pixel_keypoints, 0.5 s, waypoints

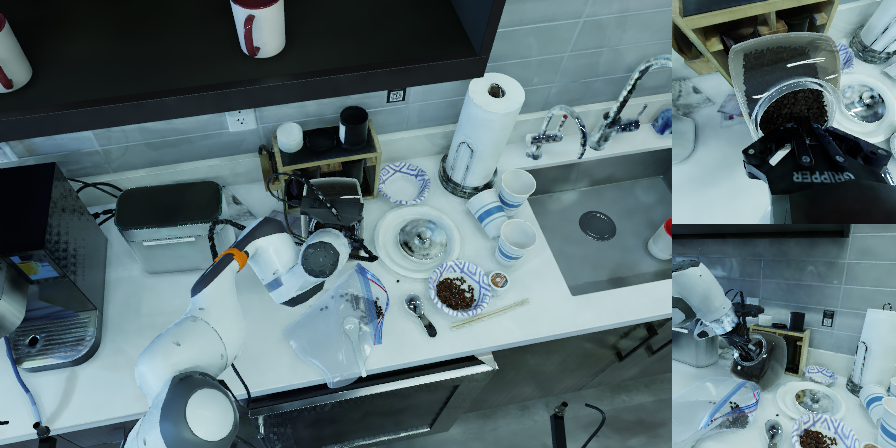R 7 30 1331, 10 -11 99, 99 15 -9, 15. Camera 1251, 0 -54 -84

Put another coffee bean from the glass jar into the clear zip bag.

R497526504494513504511518504
